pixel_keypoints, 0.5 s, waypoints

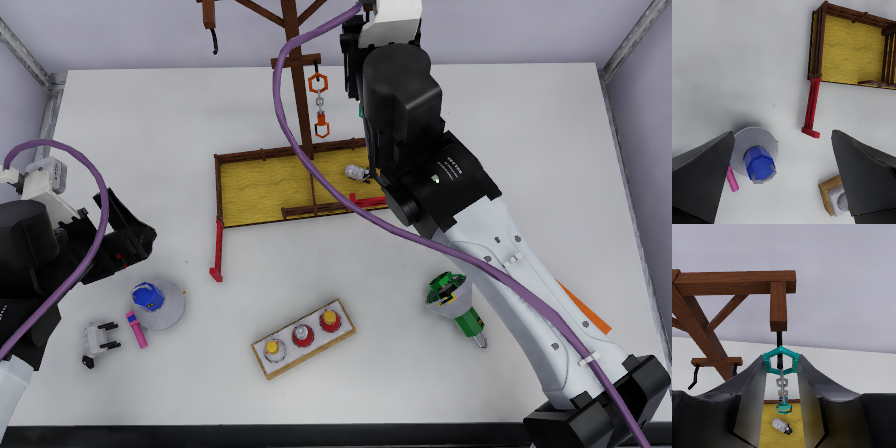R 42 -224 629, -10 -89 44, 99 -10 2, 27. L -309 23 757, 7 -46 88, 92 -31 -23, 87. Camera 899, -2 -37 -93

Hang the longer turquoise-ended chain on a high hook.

R548346522524229520540226519 L245594500
